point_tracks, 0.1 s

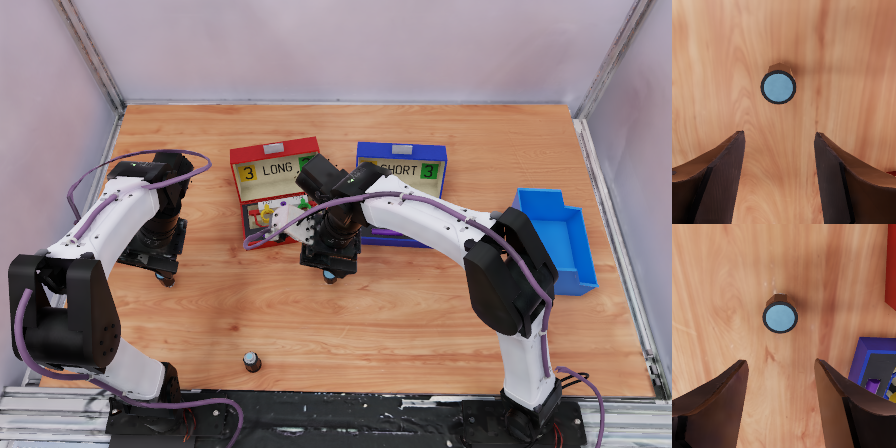R 4 67 960, -31 48 82, 3 -86 52, 50. L -312 67 956, -40 47 78, 2 -85 53, 50. Camera 942, -2 -53 -85
0: (360.2, 229.4, 0.861)
1: (337.6, 277.3, 0.942)
2: (338.5, 243.6, 0.978)
10: (178.7, 230.4, 0.862)
11: (171.8, 243.9, 0.975)
12: (164.4, 277.4, 0.938)

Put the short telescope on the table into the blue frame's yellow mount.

0: (358.7, 230.5, 0.862)
1: (336.2, 278.6, 0.941)
2: (336.9, 245.1, 0.978)
10: (177.4, 230.8, 0.860)
11: (169.6, 244.7, 0.972)
12: (162.2, 278.3, 0.935)
